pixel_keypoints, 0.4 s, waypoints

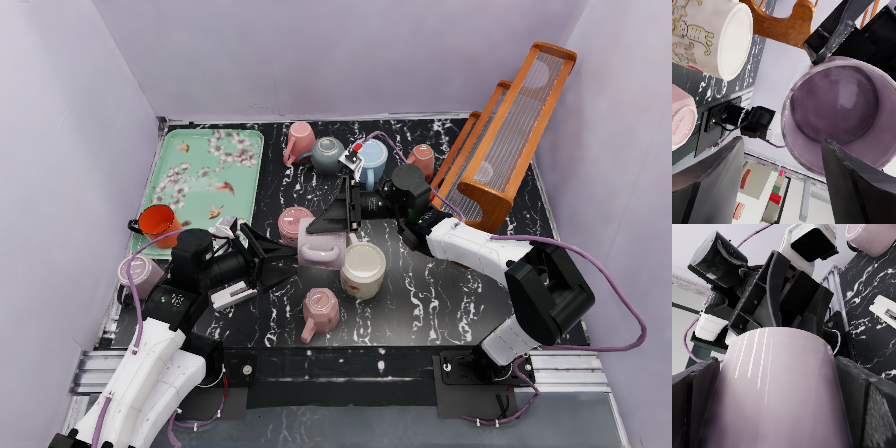R -42 3 792, -100 4 -1, -1 5 100, 88. L -92 71 807, 80 -29 53, 17 -74 -66, 58. Camera 953, -1 -50 -86

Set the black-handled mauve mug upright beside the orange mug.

R540499500477500509480504493 L421582530474523525472566529
